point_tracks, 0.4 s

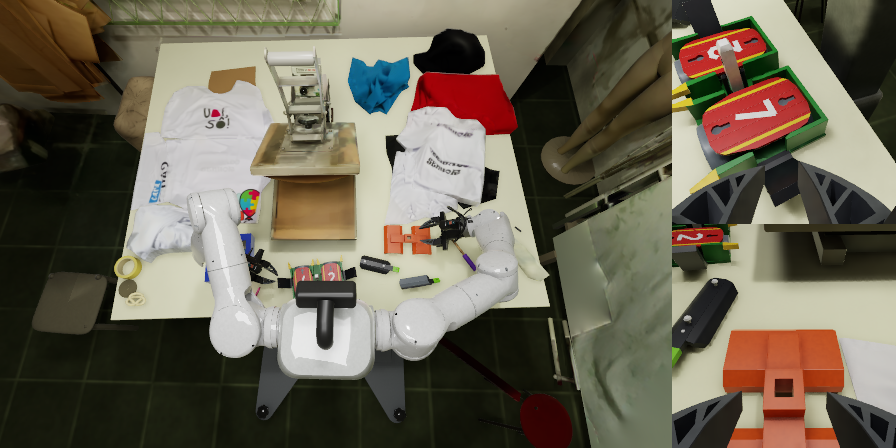R 341 41 1297, -80 17 57, 3 -95 32, 47. L -231 198 1237, 69 41 59, -32 91 -27, 29. Camera 1343, -1 -32 -95
0: (454.0, 229.7, 1.228)
1: (423.6, 242.9, 1.287)
2: (422.7, 226.4, 1.308)
10: (246.5, 266.3, 1.166)
11: (271.5, 283.5, 1.230)
12: (276.3, 270.9, 1.243)

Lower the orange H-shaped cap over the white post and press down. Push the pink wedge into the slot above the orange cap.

0: (454.0, 229.8, 1.228)
1: (423.6, 242.9, 1.286)
2: (422.7, 226.4, 1.308)
10: (234.2, 280.5, 1.154)
11: (262.2, 284.3, 1.245)
12: (259.2, 271.4, 1.258)
